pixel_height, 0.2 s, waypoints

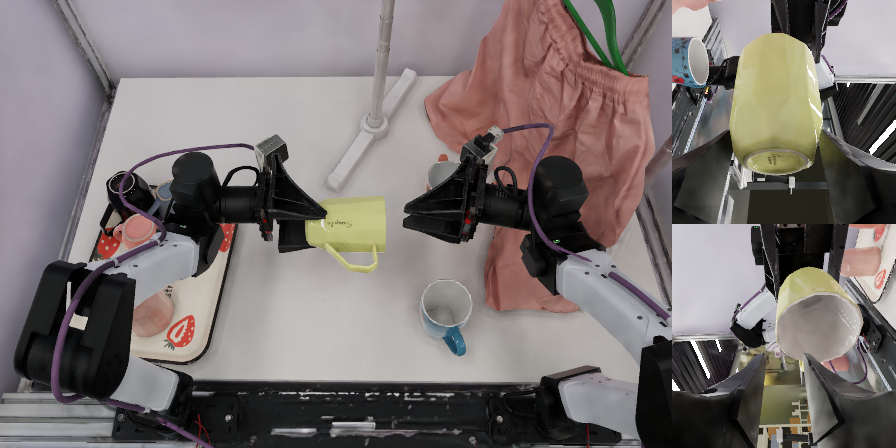R 91 671 402, -97 1 23, 1 100 -3, 34. L -43 705 402, 100 0 -1, 0 -100 1, 74. Camera 948, -2 87 50, 100 3 0

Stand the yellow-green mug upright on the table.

R413210280502500500499 L320225244500500500459
